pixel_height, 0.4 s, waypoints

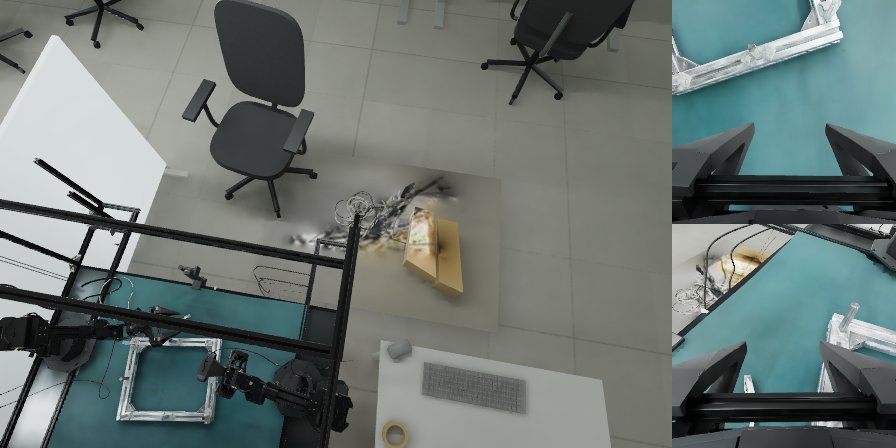R -623 1530 154, 92 34 22, 28 -14 -95, 65. L -379 1457 -21, -38 92 11, 32 2 95, 65. Camera 1652, 0 94 35, 100 0 0

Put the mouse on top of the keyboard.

L260350206488550475500
